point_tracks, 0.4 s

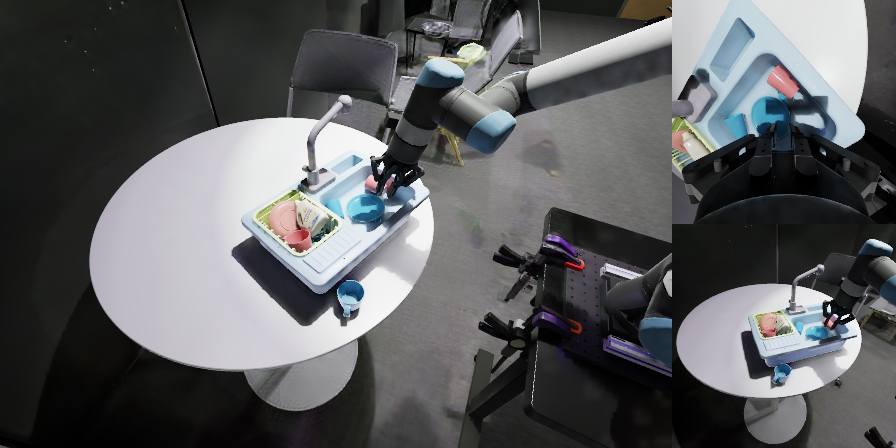R 122 -85 809, -25 65 72, 97 15 20, 20. Camera 658, 0 -67 -74
0: (405.6, 149.0, 0.722)
1: (378.4, 187.6, 0.805)
2: (393.7, 190.3, 0.813)

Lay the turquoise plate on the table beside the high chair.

0: (403.6, 161.4, 0.749)
1: (377.5, 197.5, 0.832)
2: (392.5, 200.2, 0.839)
